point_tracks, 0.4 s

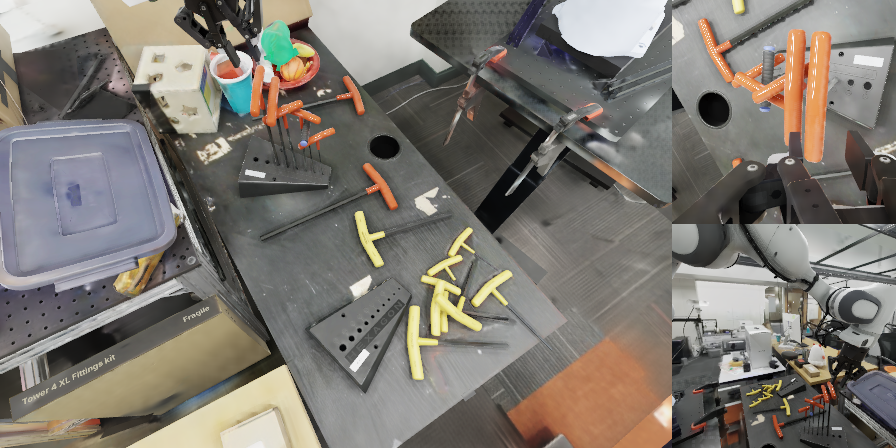R -147 -272 586, 29 51 81, -96 14 26, 34. Camera 706, 0 -45 -89
0: (200.9, -23.8, 0.489)
1: (259.9, 50.9, 0.579)
2: (230.3, 59.4, 0.593)

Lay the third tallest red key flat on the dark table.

0: (207.7, -13.1, 0.502)
1: (264.6, 58.4, 0.592)
2: (235.1, 66.7, 0.606)
